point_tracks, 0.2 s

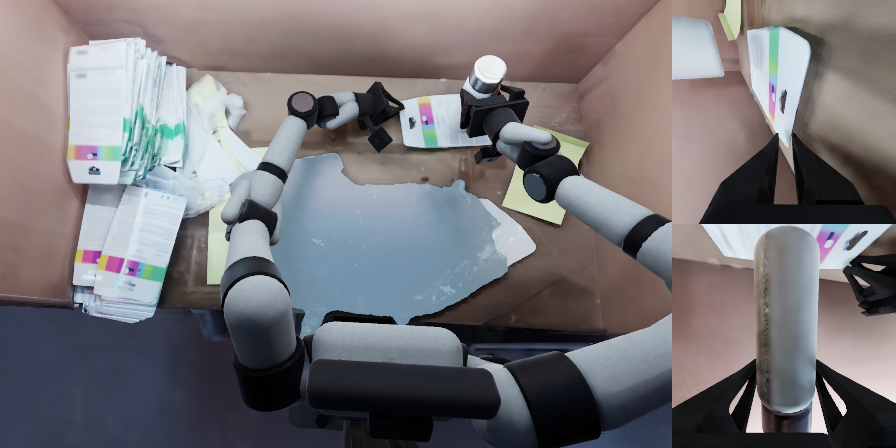R 284 -261 793, -15 -78 60, -98 18 -2, 65. L 149 -278 967, 83 -11 54, -47 37 80, 16. Base. Camera 903, -3 -25 -97
0: (504.7, 130.8, 0.721)
1: (501.0, 88.0, 0.794)
2: (459.0, 95.4, 0.792)
10: (357.7, 105.9, 0.903)
11: (393.4, 113.1, 0.982)
12: (402.4, 104.0, 0.953)
base: (0.000, 0.000, 0.000)

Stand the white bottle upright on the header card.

0: (498.2, 126.8, 0.730)
1: (494.7, 85.1, 0.802)
2: (457.6, 90.8, 0.801)
10: (357.8, 104.5, 0.900)
11: (392.7, 112.3, 0.982)
12: (402.0, 103.4, 0.953)
base: (0.000, 0.000, 0.001)
